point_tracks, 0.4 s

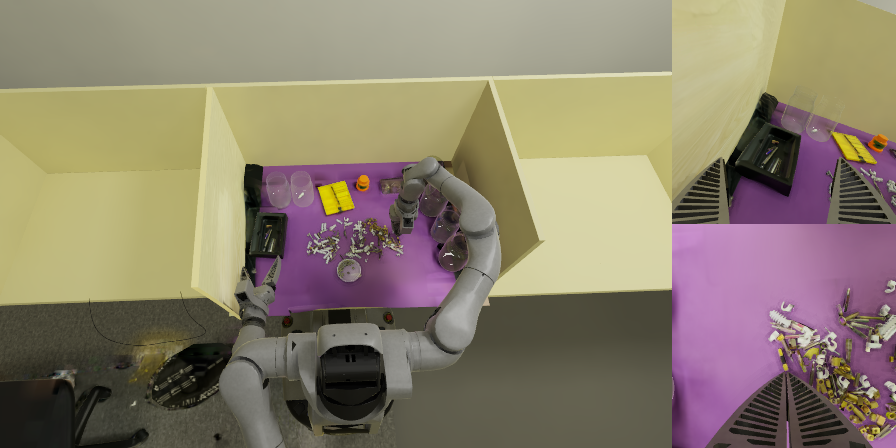R 247 35 1479, 0 52 85, -100 -2 1, 0. L -254 138 1272, -5 -64 77, 94 -29 -18, 119. Camera 1352, 0 -46 -89
0: (402.9, 216.5, 1.377)
1: (400.6, 232.8, 1.479)
2: (395.6, 232.7, 1.479)
10: (257.7, 292.0, 1.180)
11: (280.1, 258.9, 1.259)
12: (243.4, 270.0, 1.284)

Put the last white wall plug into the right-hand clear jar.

0: (402.8, 216.8, 1.380)
1: (400.6, 233.1, 1.482)
2: (395.5, 233.0, 1.483)
